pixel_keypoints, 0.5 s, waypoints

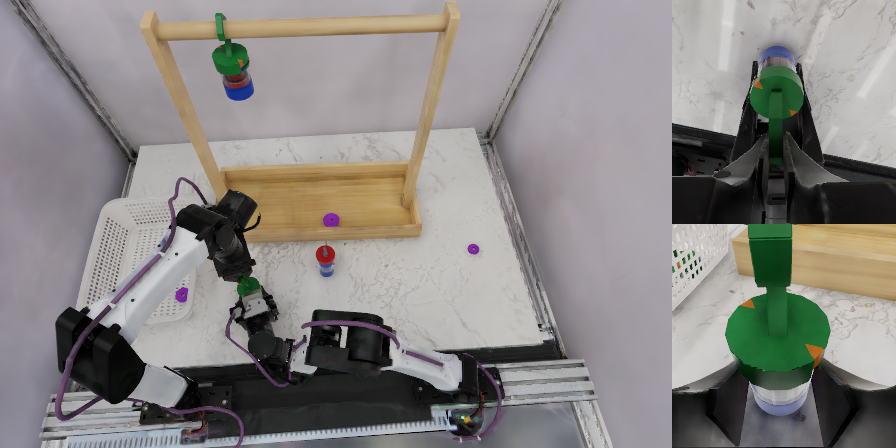R -211 172 972, -34 -81 48, 94 -30 16, 48. L -214 115 877, -6 32 95, 93 -32 16, 10. Camera 965, -1 -50 -87

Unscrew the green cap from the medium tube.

R430672504413607509423603502 L401556502410572500403581498
